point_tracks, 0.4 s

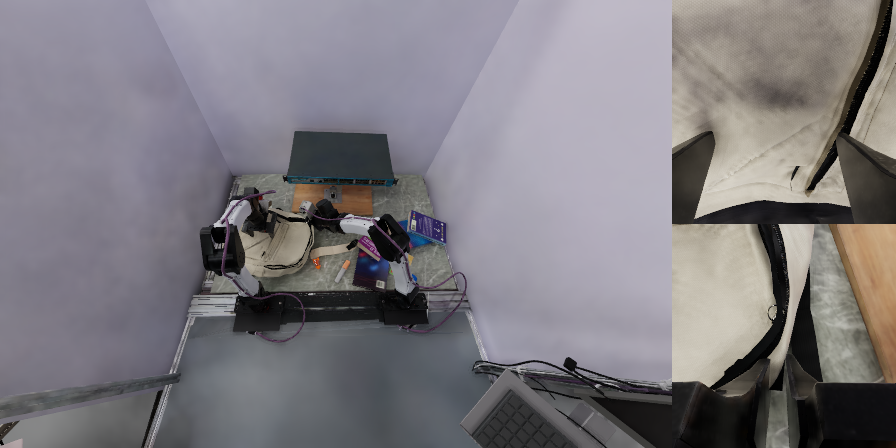R -118 -2 1066, -71 -2 71, 38 -86 35, 9. L -344 49 1001, 1 39 92, 100 7 -4, 88. Camera 975, 3 -51 -86
0: (328.7, 224.2, 0.981)
1: (311.0, 226.1, 1.061)
2: (313.5, 221.1, 1.071)
10: (253.1, 224.4, 0.891)
11: (273.8, 235.2, 0.999)
12: (251.1, 233.6, 1.003)

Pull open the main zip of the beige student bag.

0: (323.6, 220.7, 0.987)
1: (306.5, 222.2, 1.067)
2: (308.1, 218.7, 1.074)
10: (253.3, 224.5, 0.898)
11: (273.3, 235.0, 1.008)
12: (250.7, 233.2, 1.010)
